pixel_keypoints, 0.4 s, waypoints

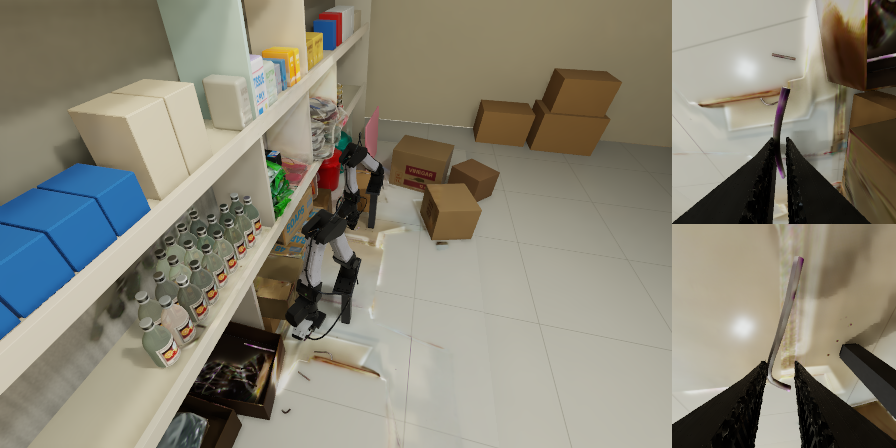R 101 16 1913, 6 72 70, 29 -68 67, 31. L -95 415 1277, 0 77 64, -89 -29 35, 14. Camera 1370, 0 -77 -64

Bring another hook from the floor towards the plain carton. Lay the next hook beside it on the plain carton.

R516450524516475525516473514 L473561546473588542476592543
